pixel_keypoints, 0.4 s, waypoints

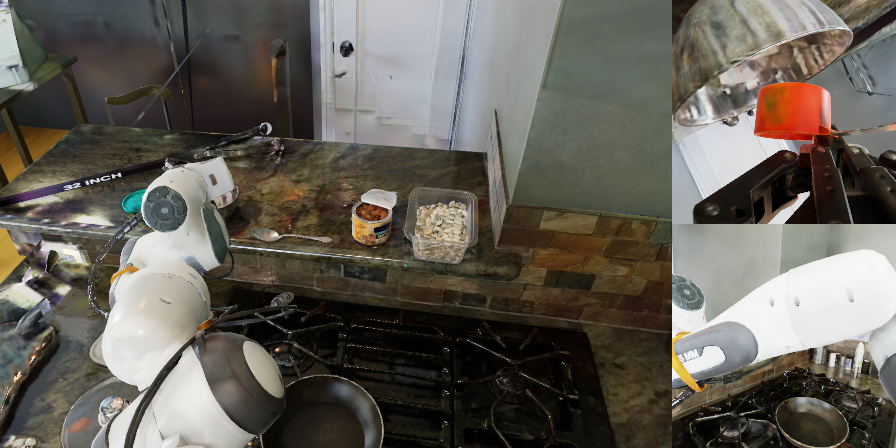R -292 -116 1126, -8 -28 96, -89 -41 -19, 5. Camera 882, 0 -79 -61

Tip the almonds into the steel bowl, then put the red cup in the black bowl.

R366441505374430504370418503
